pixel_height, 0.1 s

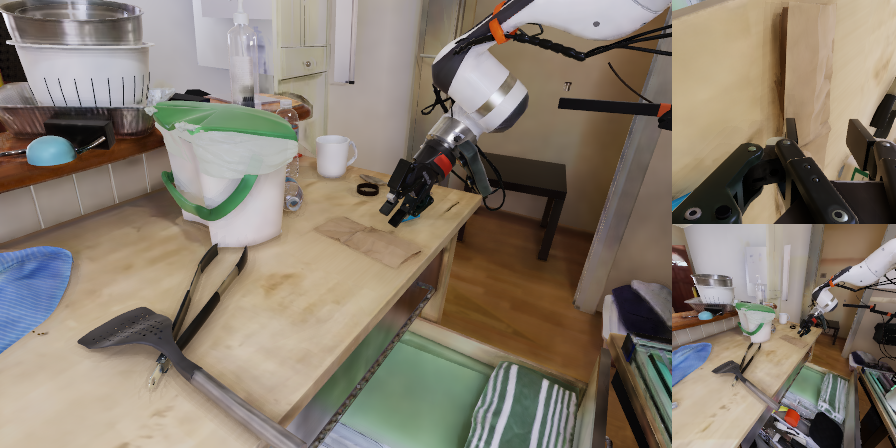R 118 353 765, -60 67 -44, -50 -74 -44, 43. Camera 401, 2 44 90, 100 -3 0

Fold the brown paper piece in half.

R401184107513498490540
